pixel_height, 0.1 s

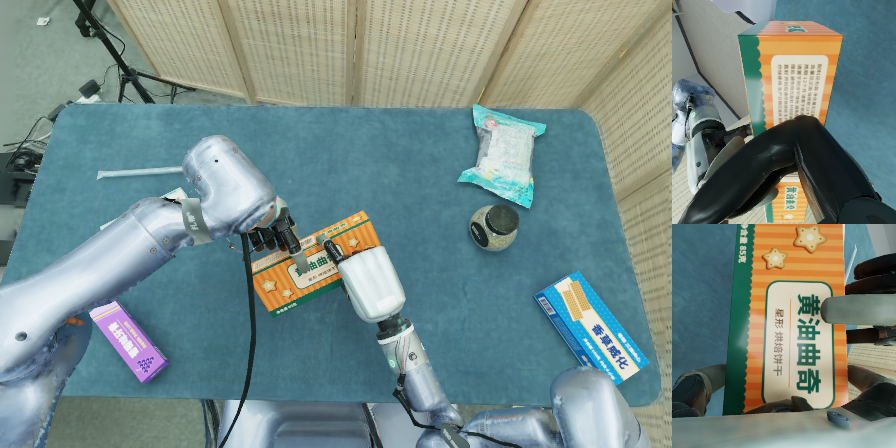R -5 647 169, -57 71 41, -41 -68 61, 88, tips -11 80 128, -25 157 134, -25 77 86, -40 78 73, -56 70 69. L -58 640 184, 62 62 -48, -19 71 68, 71, tips 10 79 127, 26 140 143, 32 71 98, 44 75 81, 57 70 67. Camera 850, 0 94 35, 100 0 0

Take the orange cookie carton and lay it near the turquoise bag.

R332264204500500500454i500500500 L294246222500500500508t500500500i500500500
